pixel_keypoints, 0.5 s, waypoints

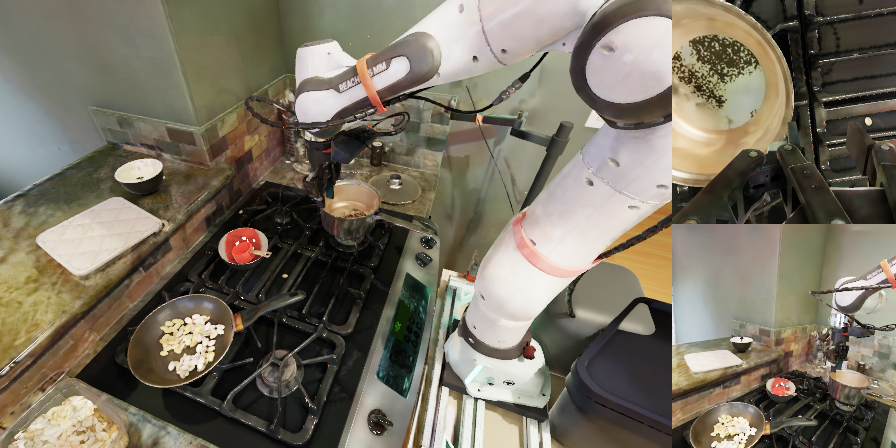R -26 -62 821, 4 79 62, -50 55 -67, 41. Camera 699, 0 -76 -66

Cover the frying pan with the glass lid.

R532348659539400645527418641
